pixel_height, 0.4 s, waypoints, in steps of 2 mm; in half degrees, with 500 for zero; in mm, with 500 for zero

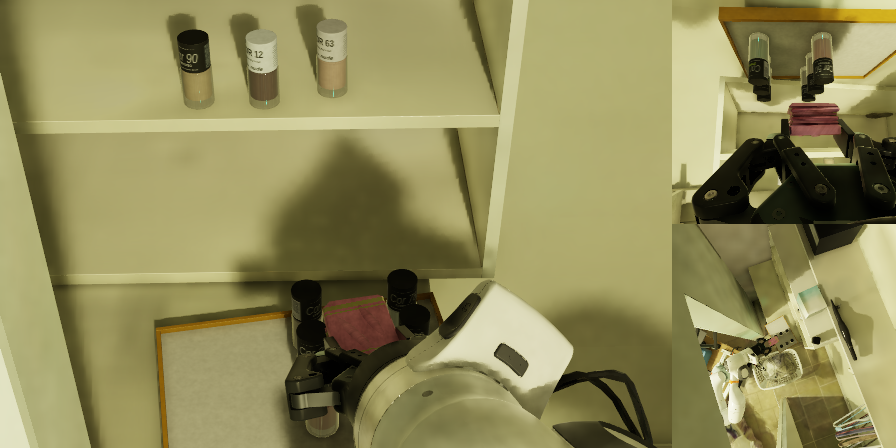R 18 547 530, -18 50 85, -98 -1 -20, 48. Camera 1504, -1 63 77, 100 1 0

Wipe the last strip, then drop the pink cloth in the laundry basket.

R512382471491510499460
